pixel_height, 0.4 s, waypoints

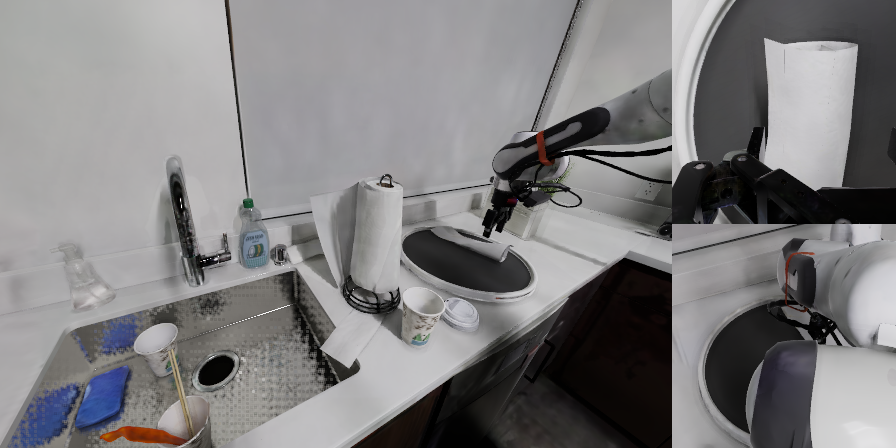R 578 370 769, -1 100 -1, -83 -1 -55, 88. Camera 473, 2 42 91, 100 -5 0

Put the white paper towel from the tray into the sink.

R482247042502503499500
